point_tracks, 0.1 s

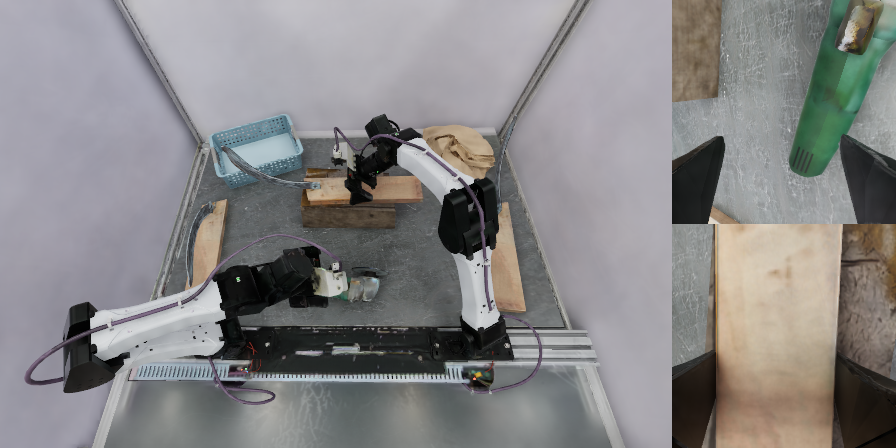R 47 -103 905, -68 36 64, 1 -87 49, 80. L -69 120 768, 50 -8 86, 15 99 0, 86. Camera 855, -3 -49 -87
0: (383.2, 170.5, 0.828)
1: (352.1, 203.5, 0.880)
2: (351.5, 176.1, 0.929)
10: (276.8, 283.4, 0.665)
11: (311.9, 292.2, 0.768)
12: (305.4, 250.8, 0.768)

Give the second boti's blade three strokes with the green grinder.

0: (383.4, 172.3, 0.833)
1: (352.8, 199.8, 0.895)
2: (352.5, 183.6, 0.925)
10: (287.0, 286.6, 0.670)
11: (316.3, 297.6, 0.776)
12: (315.2, 256.3, 0.775)
